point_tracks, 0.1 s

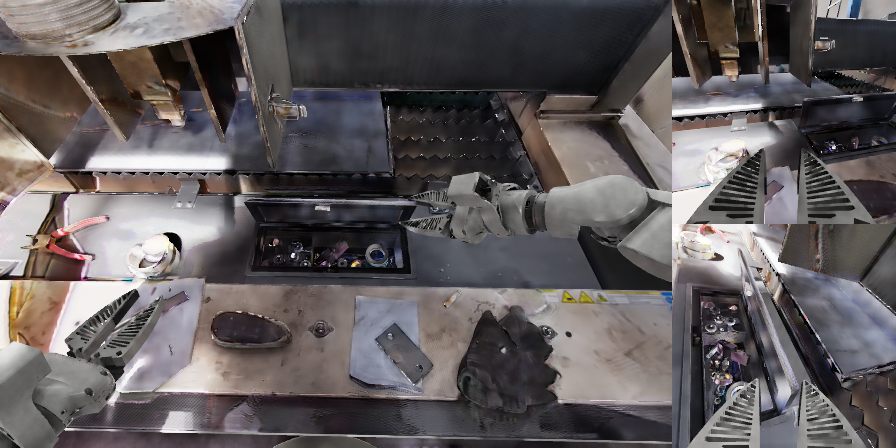R 160 -24 683, -59 -2 81, 38 -89 25, 48. L -311 127 521, 23 -54 81, 97 19 -14, 39. Camera 616, 0 -59 -81
0: (462.5, 212.2, 0.586)
1: (406.1, 226.8, 0.675)
2: (416.3, 198.5, 0.692)
10: (78.9, 369.2, 0.424)
11: (160.0, 306.5, 0.517)
12: (127.8, 298.3, 0.526)

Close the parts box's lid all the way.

0: (464.0, 215.0, 0.580)
1: (407.8, 230.2, 0.670)
2: (415.1, 199.4, 0.681)
10: (79.1, 369.1, 0.424)
11: (160.3, 306.5, 0.517)
12: (127.8, 298.2, 0.526)
